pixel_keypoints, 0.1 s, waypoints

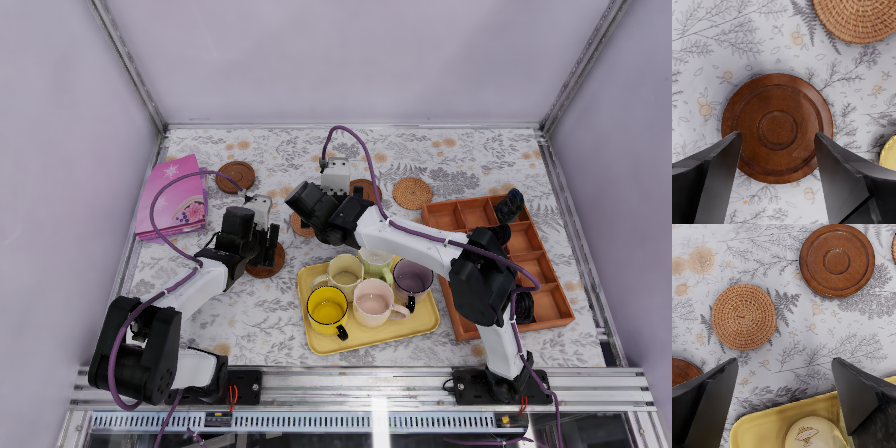R -9 -26 992, 3 -37 93, 100 3 -2, 79. L -182 60 1040, 18 -21 96, 97 20 -13, 60. Camera 976, -1 -52 -86

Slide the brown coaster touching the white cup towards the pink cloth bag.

R494513500476482500515484500 L407559500440541501412533499
